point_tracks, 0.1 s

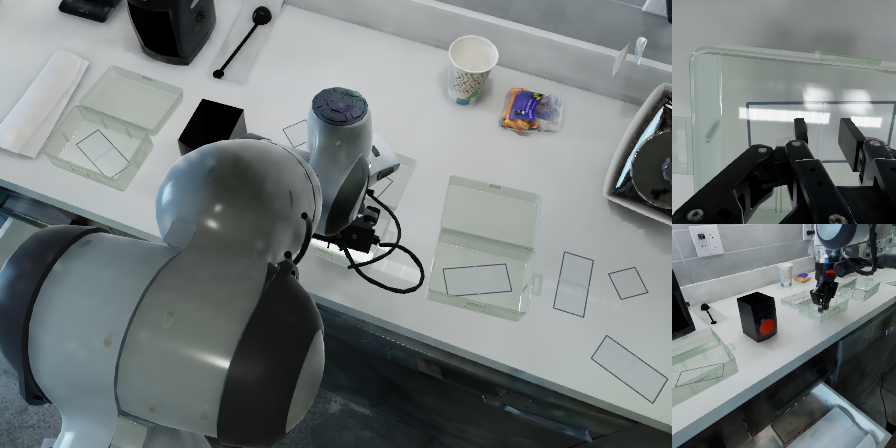R 3 8 1054, 0 45 89, -95 -27 13, 26. Camera 962, 0 -45 -89
0: (337.8, 194.4, 0.946)
1: (350.6, 232.2, 1.051)
2: (325.0, 225.1, 1.057)

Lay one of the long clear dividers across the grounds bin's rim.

0: (338.4, 194.4, 0.950)
1: (350.9, 232.3, 1.054)
2: (325.7, 225.3, 1.060)
